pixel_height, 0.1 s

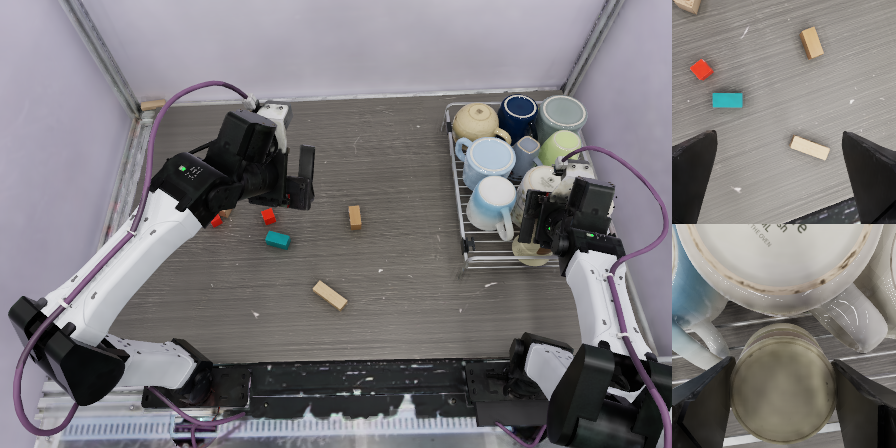R 368 823 451, 11 70 71, 99 -1 -15, 66. L -118 672 457, 29 71 64, 95 -13 -28, 89. Camera 942, -4 87 50, 100 5 0

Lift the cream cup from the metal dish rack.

R544229125499501500459 L286188270499500498467
